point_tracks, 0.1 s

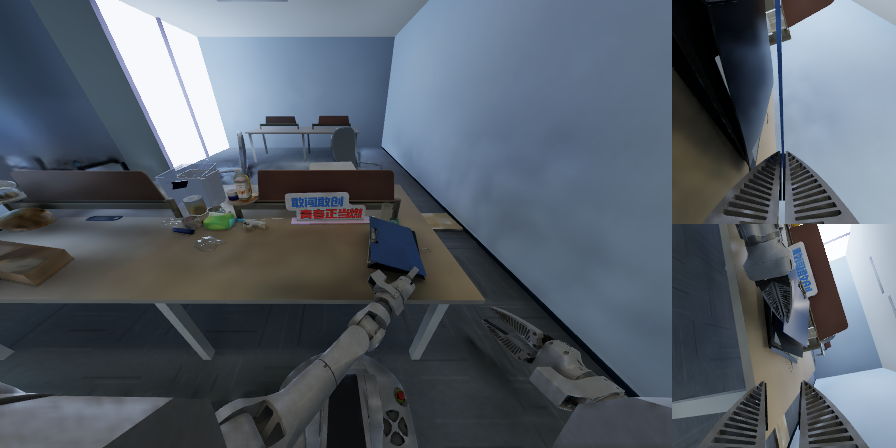R 455 272 546, -23 -31 92, 20 -94 -27, 39. L 307 181 731, 68 -30 67, 26 -75 -60, 3. Base. Camera 636, 0 -84 -55
0: (544.0, 357.3, 0.436)
1: (488.3, 325.4, 0.554)
2: (496.8, 309.2, 0.539)
10: (401.1, 286.7, 0.650)
11: (416.5, 268.8, 0.724)
12: (413.5, 272.3, 0.737)
base: (0.000, 0.000, 0.000)

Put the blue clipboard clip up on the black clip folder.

0: (544.0, 357.4, 0.436)
1: (488.2, 325.6, 0.554)
2: (496.9, 309.0, 0.538)
10: (401.1, 287.2, 0.653)
11: (416.3, 269.7, 0.727)
12: (413.6, 272.8, 0.739)
